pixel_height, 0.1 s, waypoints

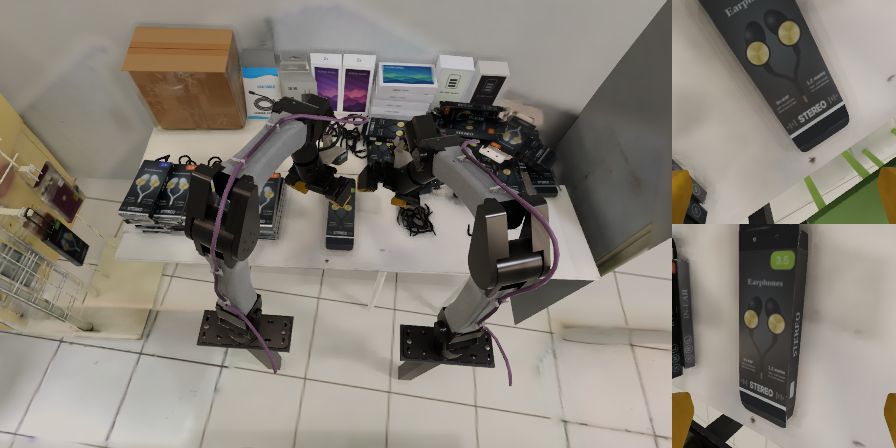R 118 765 491, -51 85 14, 86 52 -3, 92. L -17 741 470, 25 96 -10, 82 -26 -51, 92. Camera 894, 2 88 47, 100 -2 0

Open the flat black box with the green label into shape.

R379194129499500501501 L322195151500501500501
